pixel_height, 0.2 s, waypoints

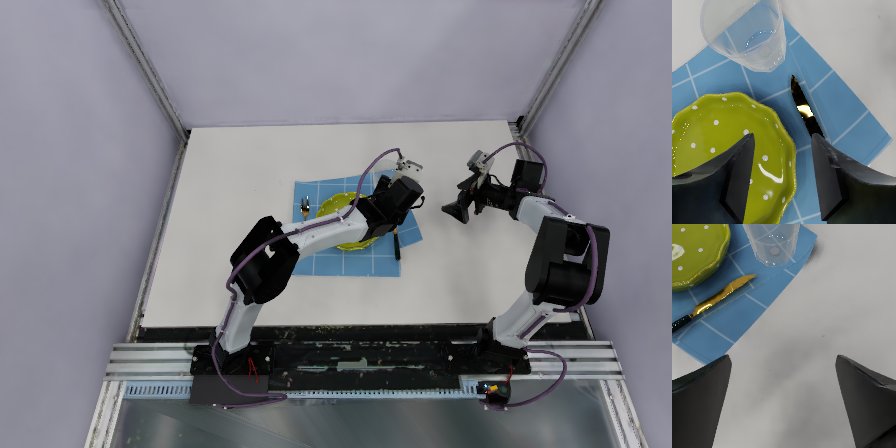R 294 845 567, -75 39 54, 59 2 81, 88. L 116 837 541, 22 58 79, 90 18 -39, 46. Camera 955, -3 87 50, 100 3 0

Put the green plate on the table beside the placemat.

R453196111500500500501 L383217122499513529499
